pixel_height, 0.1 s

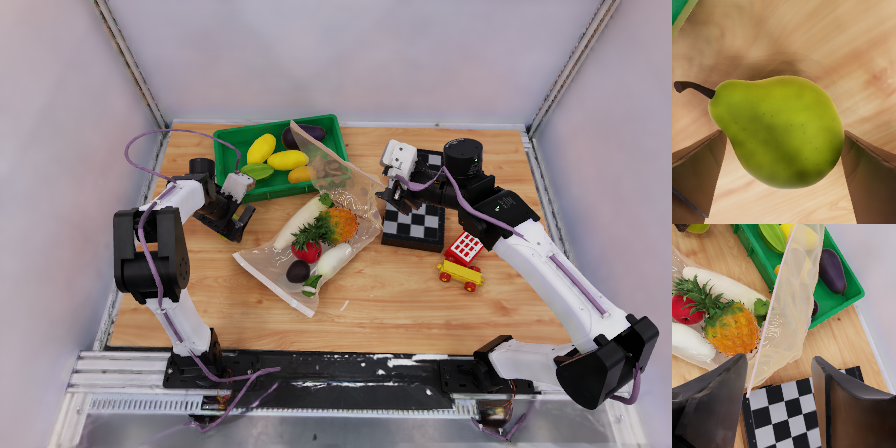R 98 644 476, -78 36 50, 35 -41 84, 46. L -279 924 530, 19 94 29, 83 0 -55, 84. Camera 959, 0 86 51, 100 -1 0

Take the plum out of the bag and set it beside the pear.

R384182315500500500499 L224224066500501500501
